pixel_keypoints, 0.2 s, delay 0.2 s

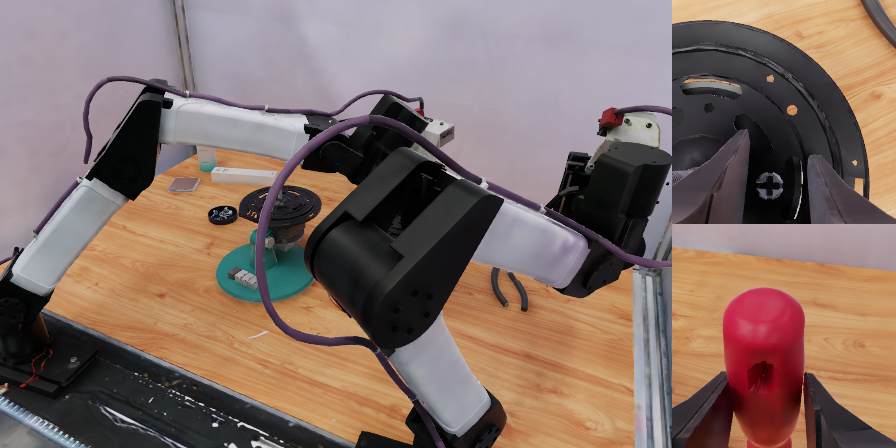R 336 -38 708, 25 -49 84, 97 16 -20, 28. L 145 -19 853, 65 16 74, 65 39 -65, 25. Camera 585, 1 -85 -52

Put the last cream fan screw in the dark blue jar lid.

R754526500732457496747461504 L544461499595491499573474502
